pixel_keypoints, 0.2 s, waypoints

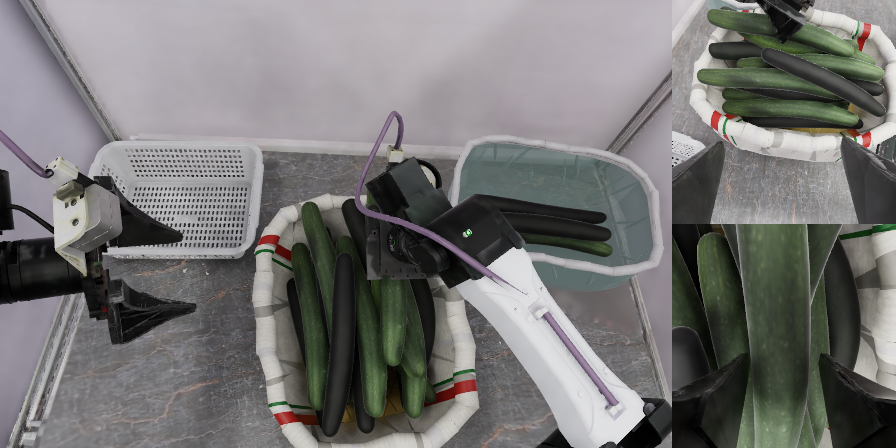R 85 61 696, -12 3 99, 99 -2 12, 52. L -175 49 515, 90 -10 42, 32 82 -48, 87. Camera 888, 1 -49 -87

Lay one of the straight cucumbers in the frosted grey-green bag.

R575570521531567518575564517 L219591498351632500337507499
